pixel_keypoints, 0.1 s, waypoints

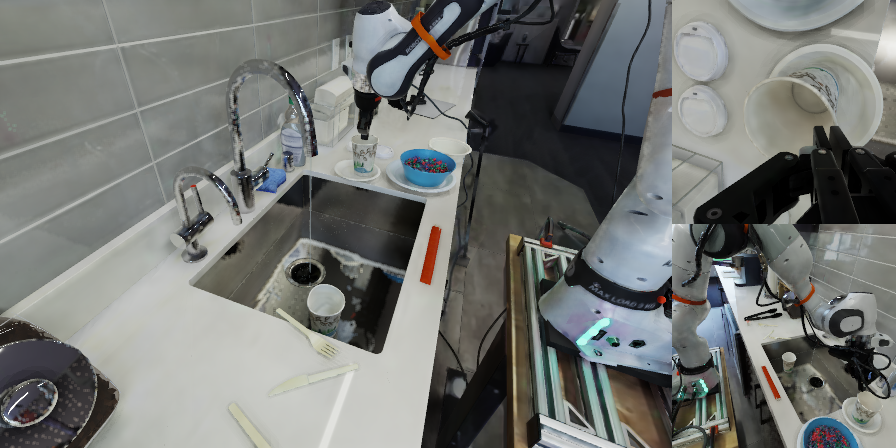R 86 -265 967, 1 54 84, -25 82 -52, 8. Camera 685, 6 -80 -60

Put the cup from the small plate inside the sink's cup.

R532313494531363490529370494
